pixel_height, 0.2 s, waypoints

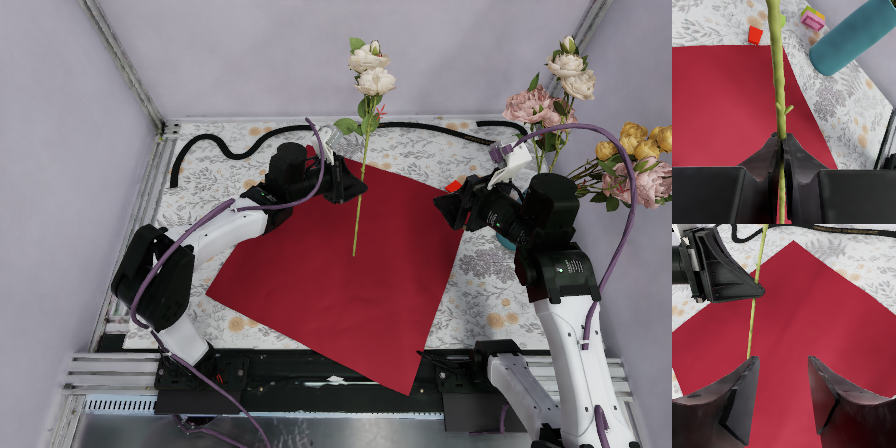R 190 620 408, -53 27 80, 84 27 47, 36. L 36 733 516, 85 26 46, 52 -52 -68, 4. Camera 950, -2 87 50, 100 3 0

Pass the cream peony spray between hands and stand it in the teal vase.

R414174382518458506505 L363187287544521485496
